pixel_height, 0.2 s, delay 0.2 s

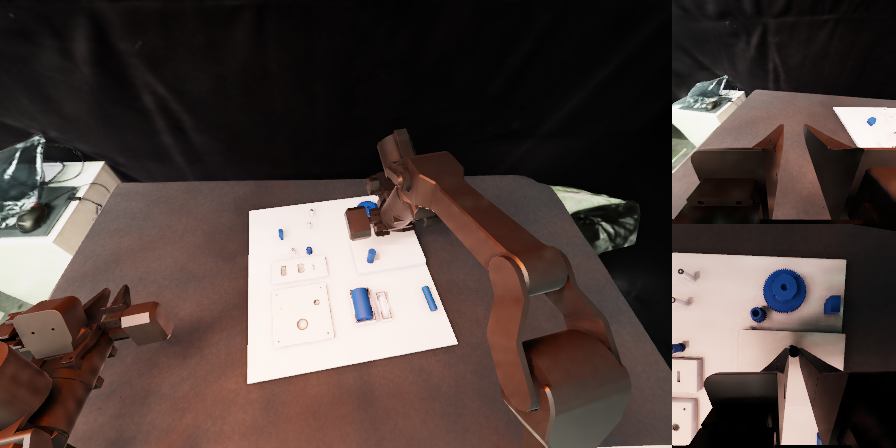R 111 501 354, -7 95 30, 98 0 22, 9. L -341 418 168, -20 31 93, 98 0 21, 23. Camera 556, 1 81 59, 100 -1 0

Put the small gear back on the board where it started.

R385229050500501500494 L115294138500500500499
